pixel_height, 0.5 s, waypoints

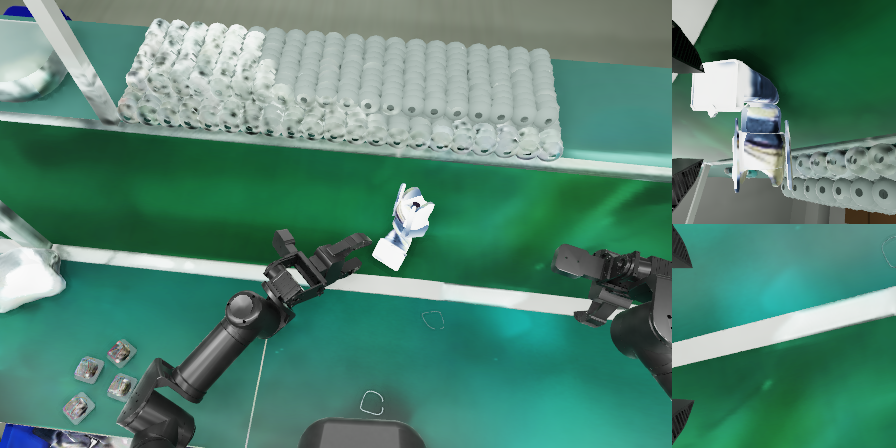R 504 881 332, 5 97 23, 35 -23 91, 94. L 69 980 474, 75 42 52, 28 -90 33, 69. Camera 1096, 0 87 49, 100 0 0

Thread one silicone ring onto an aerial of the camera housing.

R479299091479450492500 L364251116500500500501
